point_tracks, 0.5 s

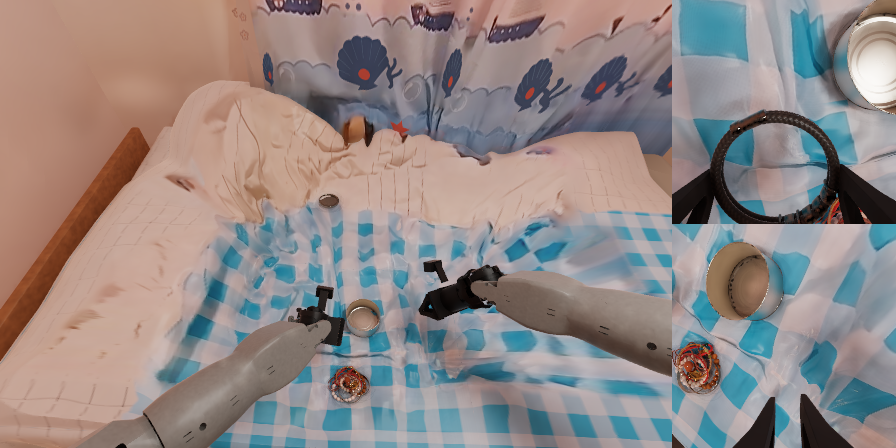R 230 222 861, -45 45 77, 83 -10 55, 15. L -38 285 895, 6 33 94, 98 14 -11, 74. Base. Camera 981, 0 -63 -77
0: (458.9, 296.5, 0.768)
1: (420.2, 311.1, 0.851)
2: (429.4, 307.8, 0.870)
10: (316.7, 327.8, 0.782)
11: (339.0, 332.6, 0.889)
12: (304.7, 326.7, 0.900)
base: (0.000, 0.000, 0.000)

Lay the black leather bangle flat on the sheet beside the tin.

0: (459.0, 296.5, 0.768)
1: (420.3, 311.1, 0.851)
2: (429.5, 307.8, 0.871)
10: (314.4, 318.0, 0.833)
11: (333.3, 323.3, 0.943)
12: (302.4, 317.7, 0.950)
